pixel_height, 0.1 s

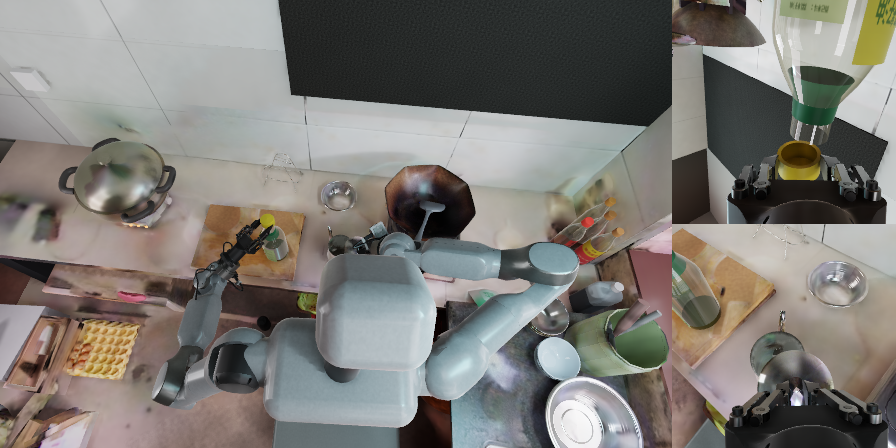R 82 1146 518, -29 86 42, 83 1 55, 16. L -233 1099 586, 71 -34 62, -61 14 78, 47. Camera 1368, 0 88 47, 100 0 0

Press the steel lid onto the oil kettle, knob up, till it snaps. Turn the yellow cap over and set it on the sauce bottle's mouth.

R357247216498500497484 L266222268503499502456
